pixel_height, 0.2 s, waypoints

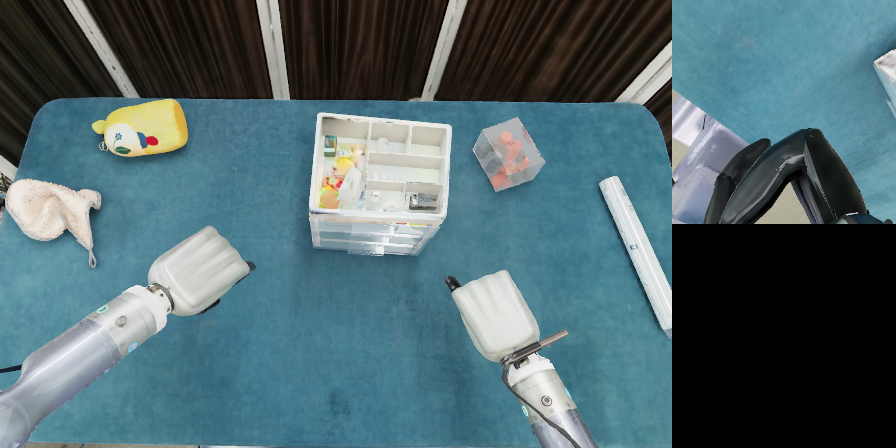R 196 692 131, -35 93 11, -42 -26 87, 39, tips -26 96 113, -44 129 133, -38 81 81, -50 80 67, -57 81 48. L -156 640 144, 18 97 -18, 69 1 72, 27, tips 14 94 114, 35 119 141, 32 78 86, 43 79 71, 57 78 60. Camera 863, 0 93 36, 100 0 0

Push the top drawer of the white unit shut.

done
